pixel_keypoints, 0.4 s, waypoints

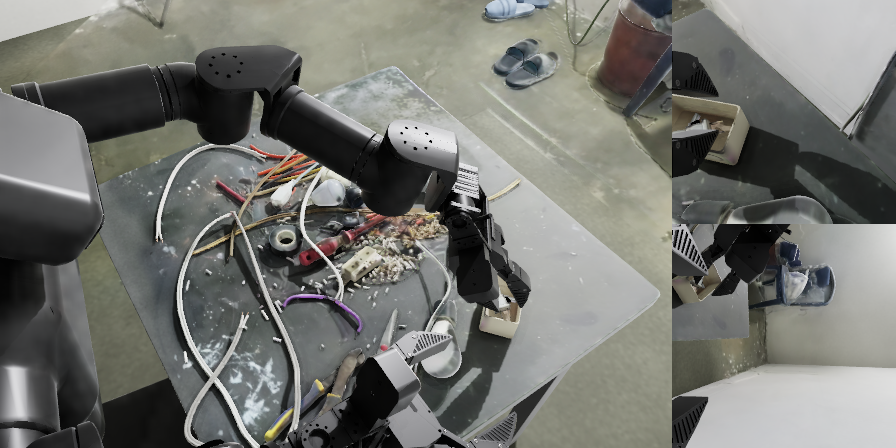R 182 181 710, 80 -22 56, 54 67 -51, 108. L 277 122 956, 50 59 64, -86 23 46, 33. Camera 897, 1 -63 -78

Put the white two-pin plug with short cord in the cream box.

L645547496656613495685605497
